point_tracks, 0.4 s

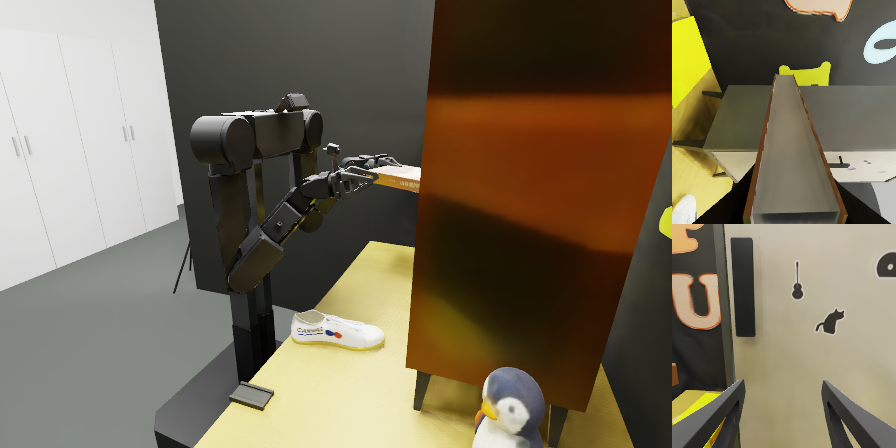R 91 -116 944, 92 -9 -37, -33 32 -89, 59. L 229 -191 1338, 71 24 -66, 1 -94 -33, 39. Base. Camera 653, 0 -94 -34
0: (328.7, 184.9, 0.989)
1: (375.0, 175.9, 0.979)
2: (367.4, 182.4, 0.909)
10: (373.1, 167.2, 1.418)
11: (399.2, 163.7, 1.329)
12: (398.2, 179.7, 1.348)
base: (0.000, 0.000, 0.000)

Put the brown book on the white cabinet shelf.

0: (328.7, 184.9, 0.989)
1: (375.0, 175.8, 0.980)
2: (367.4, 182.5, 0.908)
10: (373.1, 167.2, 1.418)
11: (398.9, 169.0, 1.335)
12: (398.5, 174.5, 1.342)
base: (-0.019, -0.006, 0.013)
